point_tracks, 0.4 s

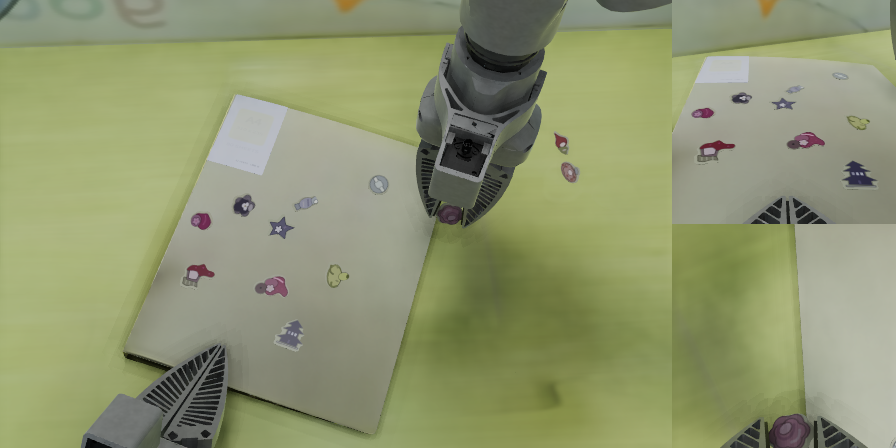R 114 -16 901, -4 50 87, -94 -31 13, 25. L -111 127 843, 32 -52 80, 94 30 -18, 0. Camera 817, 0 -51 -86
0: (472.7, 136.9, 0.797)
1: (473.6, 214.4, 0.898)
2: (429.6, 200.5, 0.903)
10: (153.7, 453.8, 0.748)
11: (225.6, 364.4, 0.842)
12: (205.8, 357.3, 0.845)

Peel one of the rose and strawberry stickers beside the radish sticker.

0: (530.5, 129.7, 0.806)
1: (525.5, 206.2, 0.908)
2: (485.1, 194.6, 0.913)
10: (154.0, 453.8, 0.748)
11: (225.8, 364.4, 0.841)
12: (206.1, 357.2, 0.845)
